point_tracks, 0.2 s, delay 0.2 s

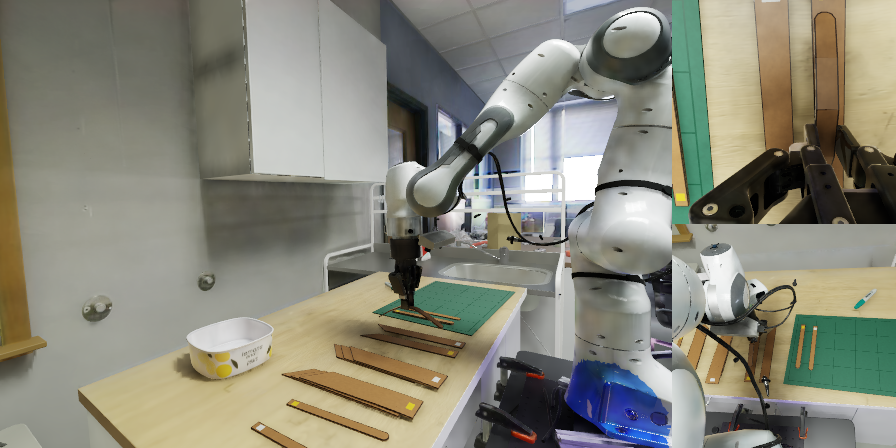R 181 199 823, 6 100 4, -64 7 -76, 16. Camera 362, -4 -100 -7
0: (405.3, 255.5, 0.818)
1: (410.8, 300.8, 0.837)
2: (404.1, 304.4, 0.810)

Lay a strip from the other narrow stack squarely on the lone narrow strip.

0: (416.0, 251.9, 0.884)
1: (418.4, 294.4, 0.900)
2: (415.1, 296.1, 0.885)
